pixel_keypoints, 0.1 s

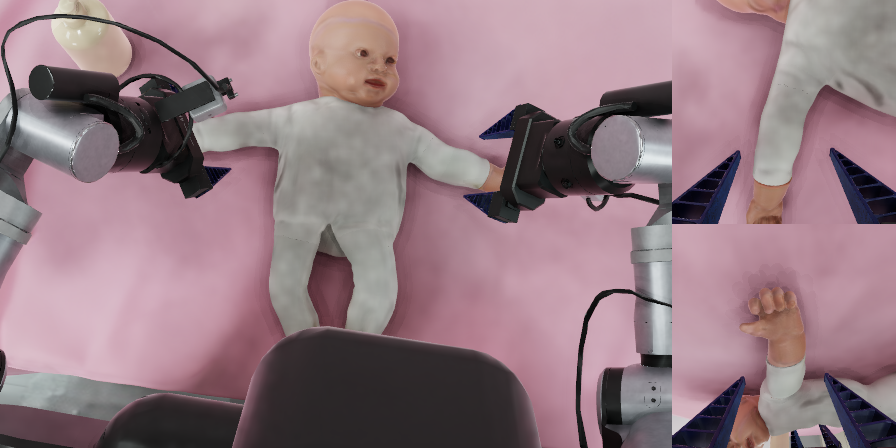R 189 -75 1100, -44 1 90, -27 95 -14, 82. L -165 -114 1114, 50 -9 86, 40 90 -14, 91. Camera 1126, 0 -15 -99

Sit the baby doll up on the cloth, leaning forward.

R694408513646368511628471511 L322372514397425513367320512
